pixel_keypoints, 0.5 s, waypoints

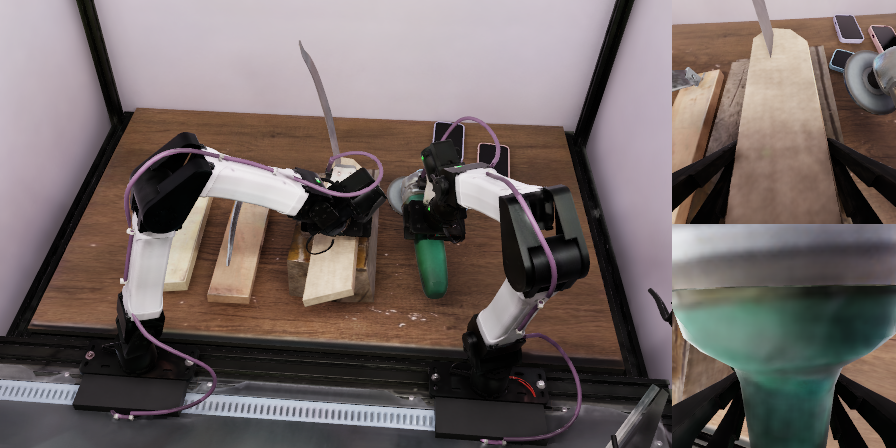R 172 20 1333, -17 36 92, 99 5 16, 63. L 6 -17 1342, 9 -4 100, 99 9 -8, 81. Camera 1045, 0 -71 -70

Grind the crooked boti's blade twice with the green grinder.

R607493508588527514609527504 L498490500519490501488485499
